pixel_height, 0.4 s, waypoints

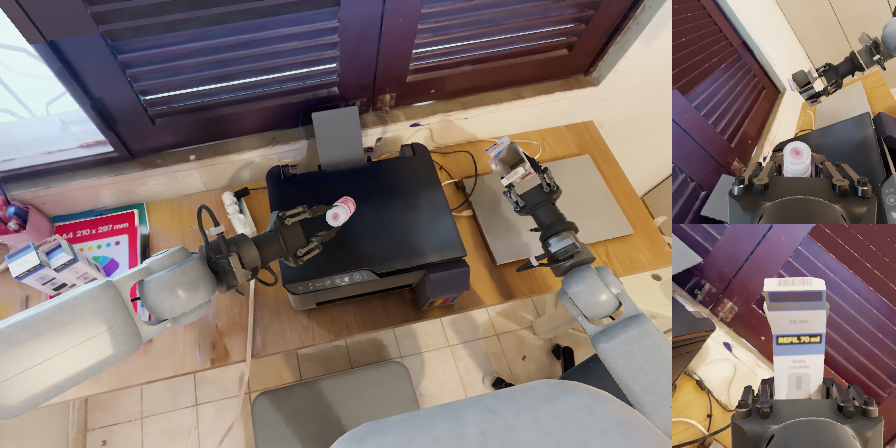R 375 751 508, -26 9 96, 72 -65 25, 50. L 0 651 328, 75 35 56, 34 52 -78, 33. Camera 985, 0 90 43, 100 0 0

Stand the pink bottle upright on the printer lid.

R552174173483534551497 L318212339448462501489
